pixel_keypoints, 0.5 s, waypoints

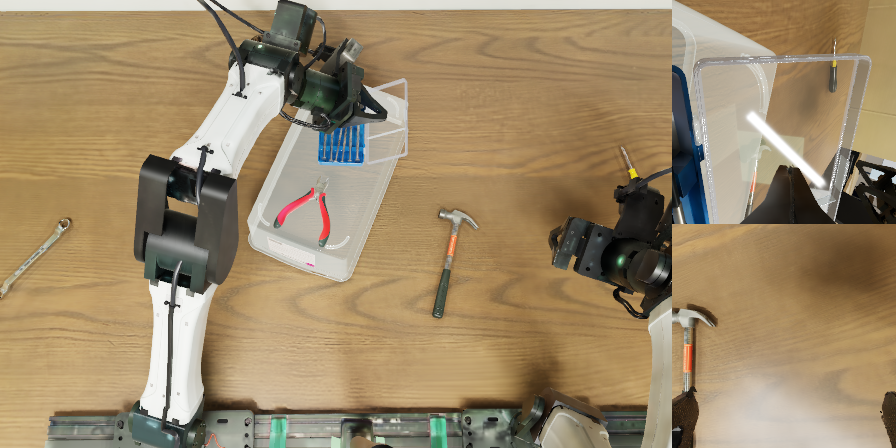R 346 31 782, -9 -15 98, 96 27 13, 91. L 67 -168 860, 86 19 47, 51 -29 -81, 0. Camera 898, 0 -32 -95

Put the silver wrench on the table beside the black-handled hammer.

R819604497733558508814583489 L474301495547331495540339495
